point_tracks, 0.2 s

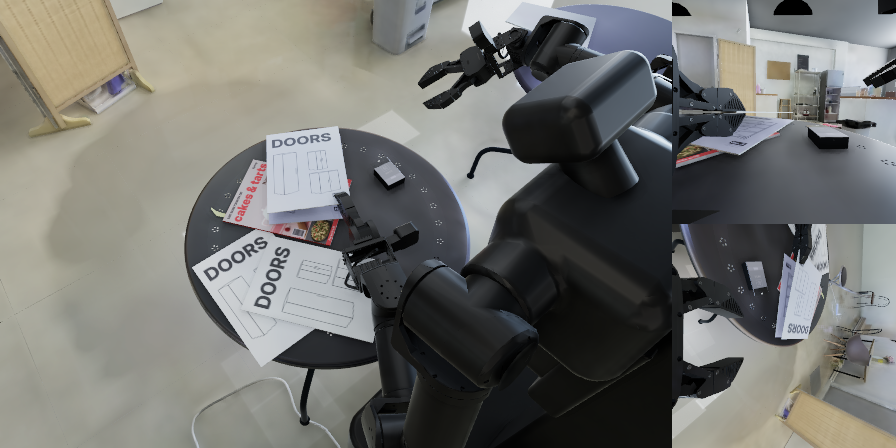R 233 -340 1263, -79 36 50, -12 -89 45, 63. L 12 -63 1162, -35 -69 63, 8 65 75, 2. Camera 981, 0 -57 -82
0: (466.7, 71.3, 1.203)
1: (427.8, 107.1, 1.244)
2: (421.4, 82.9, 1.282)
10: (360.2, 232.6, 1.086)
11: (341.5, 201.1, 1.171)
12: (340.8, 194.8, 1.154)

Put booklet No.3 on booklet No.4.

0: (466.7, 71.3, 1.203)
1: (427.8, 107.0, 1.245)
2: (421.5, 82.9, 1.281)
10: (360.6, 233.0, 1.087)
11: (342.2, 203.3, 1.176)
12: (341.1, 194.1, 1.152)
